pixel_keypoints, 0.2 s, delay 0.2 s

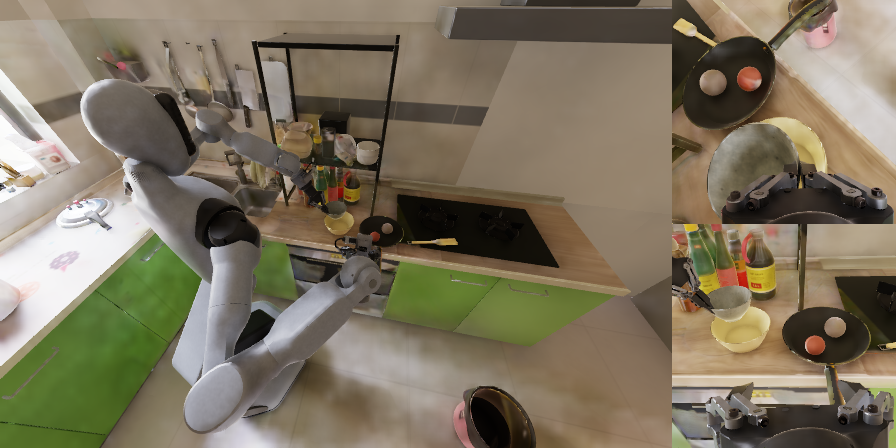R 92 91 846, 13 -12 98, 99 11 -12, 90. L -37 -48 1113, 55 71 45, -68 69 -25, 4. Camera 861, 0 -72 -69

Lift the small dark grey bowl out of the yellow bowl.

L475456500490485501491483498
